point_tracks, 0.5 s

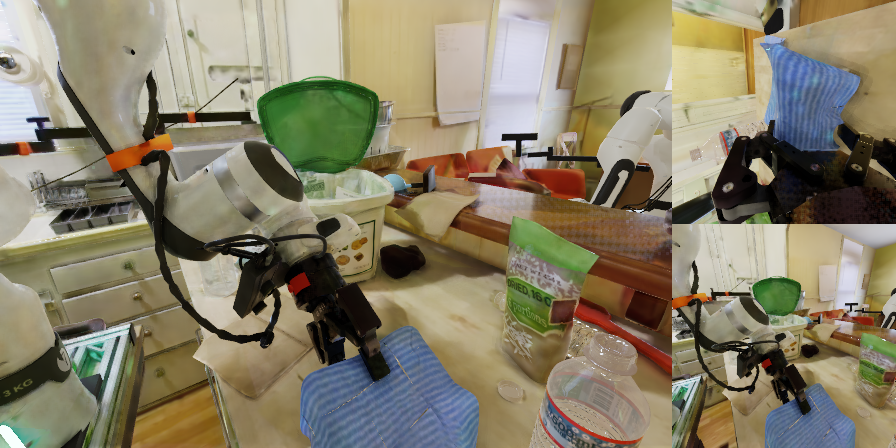R 37 193 373, 45 80 -39, -33 55 76, 89. Camera 371, -4 -94 -34
0: (322.7, 296.0, 0.419)
1: (387.6, 377.5, 0.331)
2: (350.1, 392.3, 0.414)

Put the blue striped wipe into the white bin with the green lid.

0: (322.7, 305.8, 0.422)
1: (389.6, 381.1, 0.328)
2: (355.6, 404.0, 0.406)
